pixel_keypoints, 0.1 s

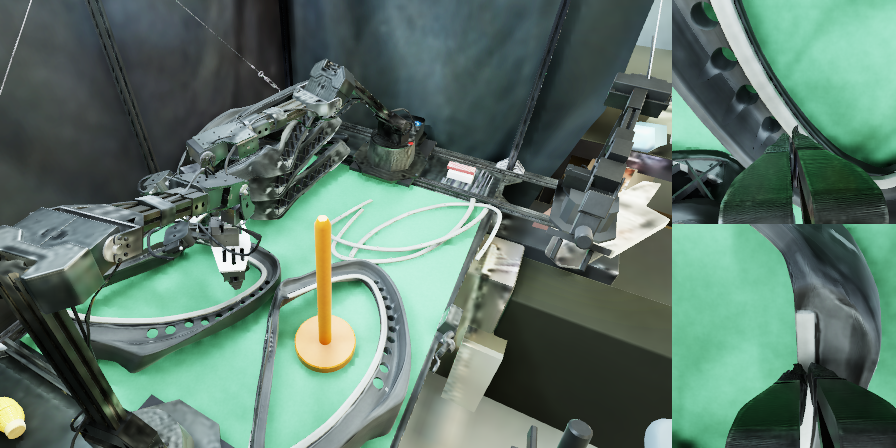R -278 31 907, -19 74 65, 22 -61 76, 0. L -193 116 812, -15 79 60, -23 -62 75, 0. Camera 723, 1 -73 -68

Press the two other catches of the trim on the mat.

R373465510373531511378523510 L402523507402588507402599507
